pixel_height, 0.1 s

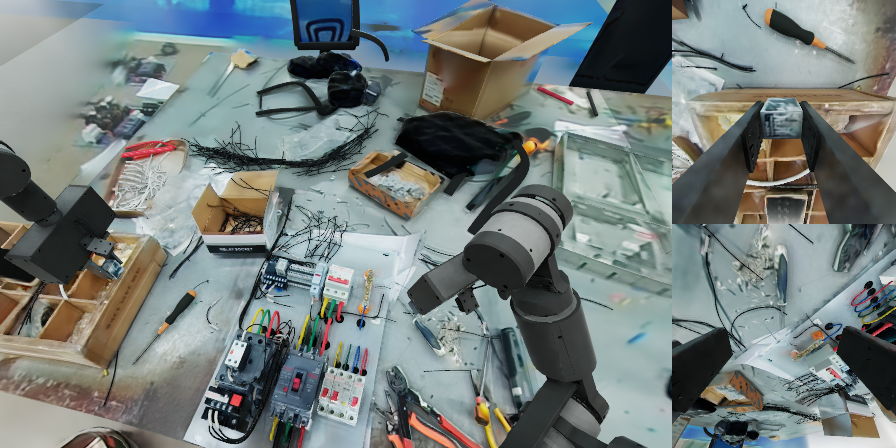R 182 552 257, -9 98 15, -86 0 -51, 86. L -466 571 327, 5 100 -1, -13 0 -99, 27. Base. Head 0 52. Camera 718, 0 79 61, 100 0 0

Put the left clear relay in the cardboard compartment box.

R435295166500500500500 L088270148500498501487 B500500501 E500499
